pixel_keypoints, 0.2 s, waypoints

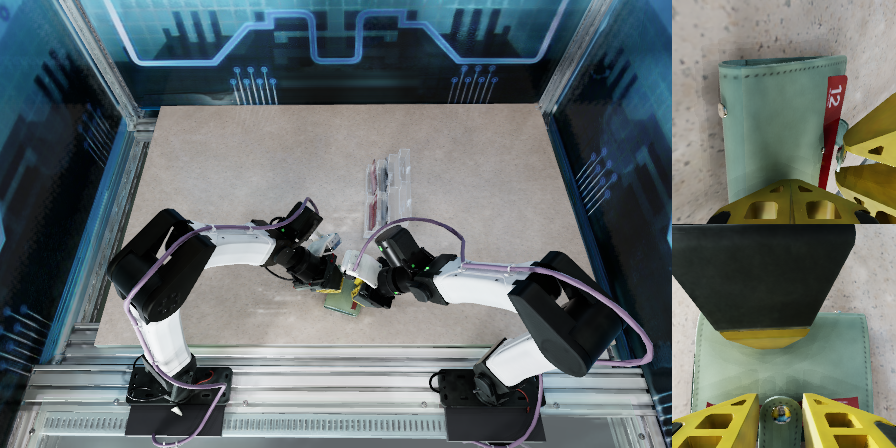R 49 139 960, -60 25 76, 27 -83 48, 21. L 4 140 969, 65 53 54, 72 -21 -66, 0. Camera 933, -1 -51 -86

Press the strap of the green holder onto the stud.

R560585505519608506524586503 L464556500505595500498596500
